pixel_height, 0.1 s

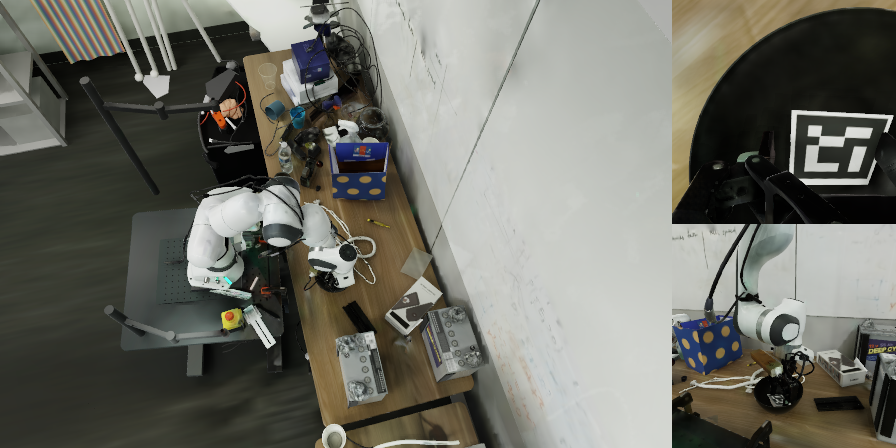R -14 1954 745, -17 98 9, 44 -1 90, 73. Camera 1980, 0 89 46, 100 0 0

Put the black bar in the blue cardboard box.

R333277027499500500506
